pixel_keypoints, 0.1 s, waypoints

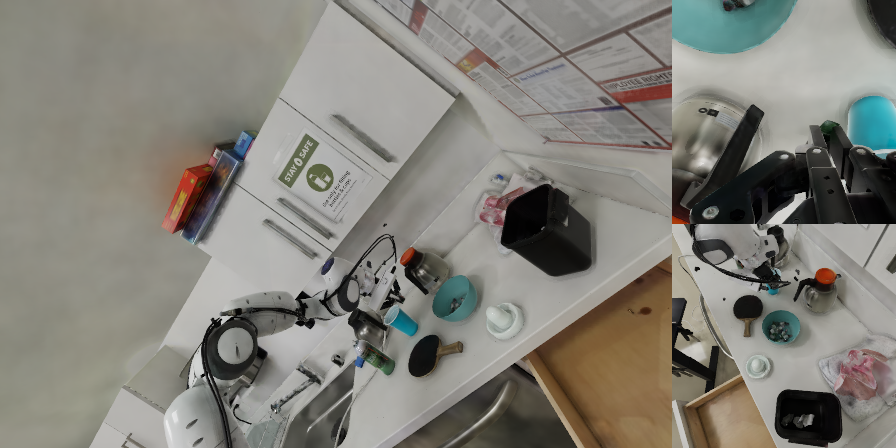R 245 287 1031, 80 43 41, -46 89 -4, 11. Camera 597, -81 -59 -7

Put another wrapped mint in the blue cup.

R534603510558614511556621512
